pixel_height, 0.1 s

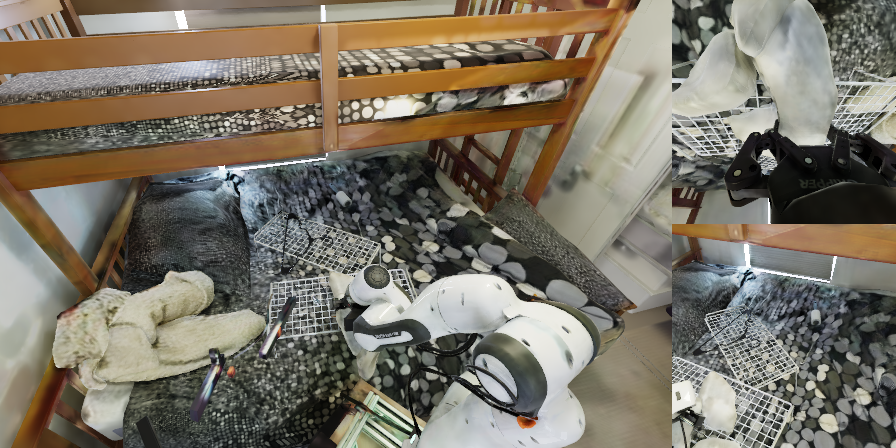R 22 950 643, -21 91 35, -97 -15 -19, 76. Camera 1192, -1 66 75, 100 2 0

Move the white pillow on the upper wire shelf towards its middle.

R344305244501503501460
